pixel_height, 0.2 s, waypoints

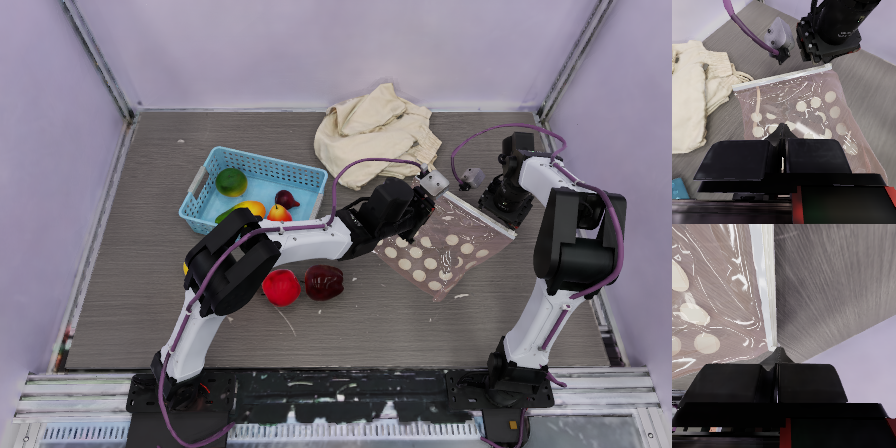R 404 898 543, 9 98 18, 60 -20 78, 0. L 191 837 522, 73 43 53, 58 1 -81, 0. Camera 943, 0 86 52, 100 0 0

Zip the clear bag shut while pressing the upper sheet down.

R509227042497500502500 L420223092496500504500
